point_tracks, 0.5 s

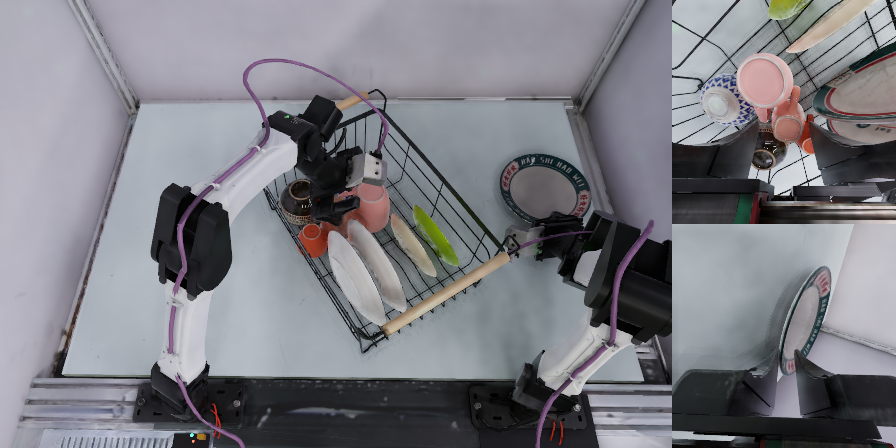R 468 -7 1076, -17 -43 89, -3 -90 -44, 23. L 8 -42 1006, 56 44 71, -7 87 -49, 79. Camera 958, -2 -51 -86
0: (587.0, 246.7, 0.969)
1: (551.3, 229.7, 1.085)
2: (554.5, 211.8, 1.067)
10: (304.2, 172.8, 0.921)
11: (338.3, 224.6, 0.981)
12: (341.5, 182.8, 1.030)

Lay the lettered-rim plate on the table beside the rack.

0: (592.5, 262.3, 0.939)
1: (551.9, 245.1, 1.055)
2: (556.2, 226.3, 1.037)
10: (303.6, 177.2, 0.927)
11: (337.7, 218.0, 0.999)
12: (339.2, 198.5, 1.023)
